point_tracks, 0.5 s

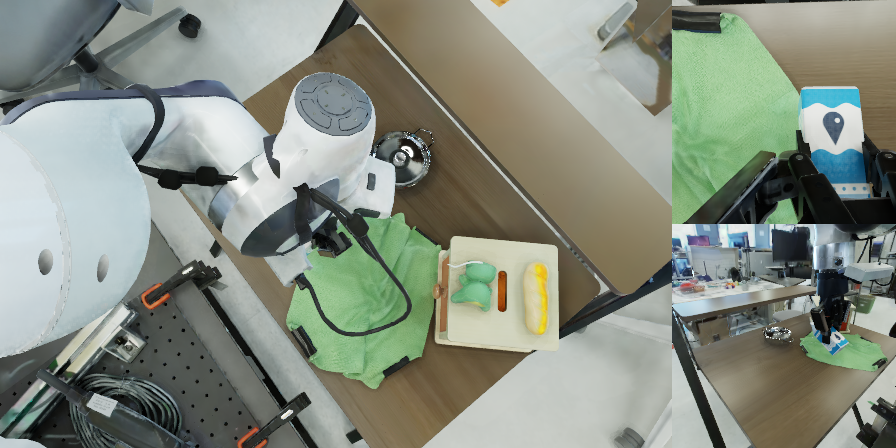R -40 11 763, -11 34 93, -61 -77 20, 37. Camera 832, 0 -25 -97
0: (315.0, 200.9, 0.651)
1: (320.8, 246.6, 0.757)
2: (297.7, 217.0, 0.769)

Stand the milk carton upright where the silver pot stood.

0: (247.4, 188.5, 0.636)
1: (273.5, 193.8, 0.756)
2: (260.3, 190.5, 0.757)
